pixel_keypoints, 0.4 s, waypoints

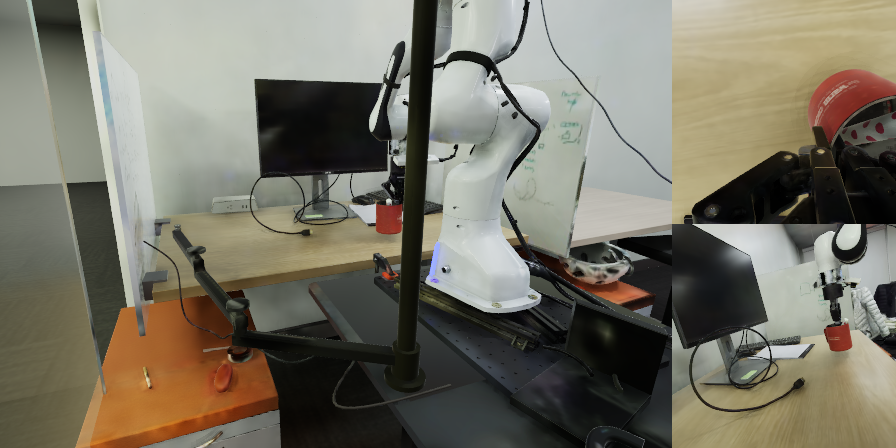R 210 -54 1222, 1 97 25, -97 6 -22, 6. Camera 385, 1 -96 -27

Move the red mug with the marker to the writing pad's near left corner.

R566430502568484503562485505
